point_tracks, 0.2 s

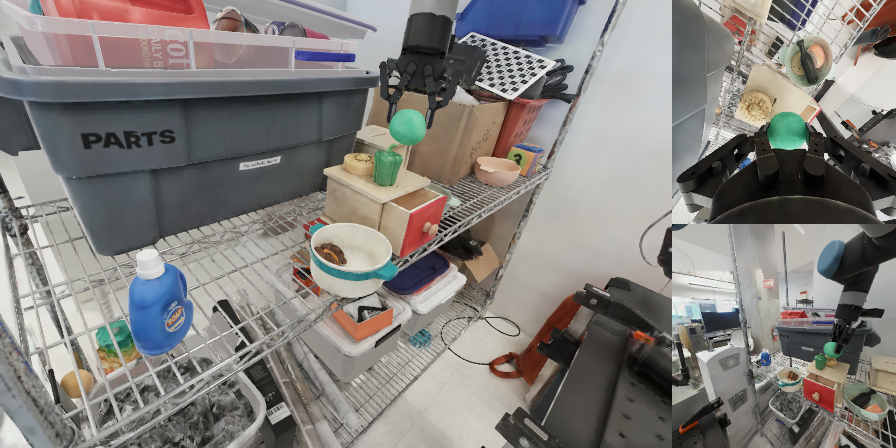R 130 -183 580, -16 95 27, 95 22 -21, 49. Camera 345, 9 -85 -51
0: (425.3, 45.8, 0.547)
1: (390.4, 117.5, 0.587)
2: (429.3, 123.3, 0.572)

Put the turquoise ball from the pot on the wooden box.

0: (427.1, 55.7, 0.562)
1: (401.9, 126.0, 0.601)
2: (417.1, 128.9, 0.592)
